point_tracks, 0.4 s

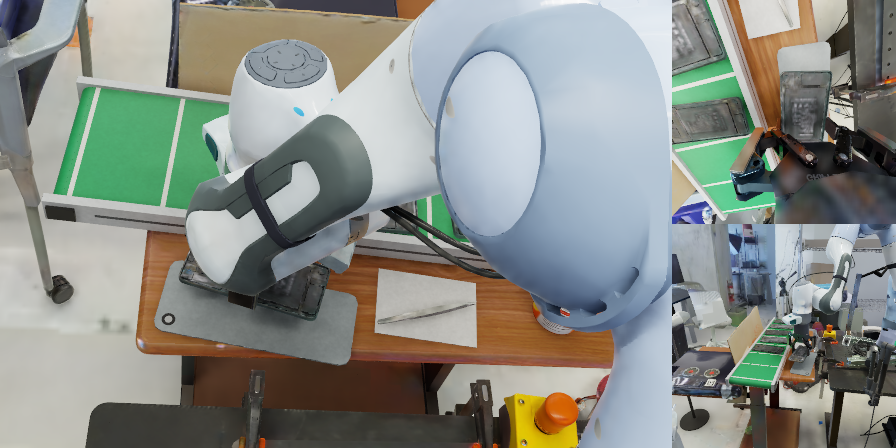R -93 59 963, -15 56 81, -24 78 -58, 75. Camera 893, 15 -55 -82
0: (263.9, 215.6, 0.865)
1: (267.6, 242.1, 0.991)
2: (243.6, 308.7, 0.935)

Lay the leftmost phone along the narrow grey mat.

0: (267.2, 251.9, 0.887)
1: (265.3, 275.7, 1.008)
2: (252.6, 335.4, 0.962)
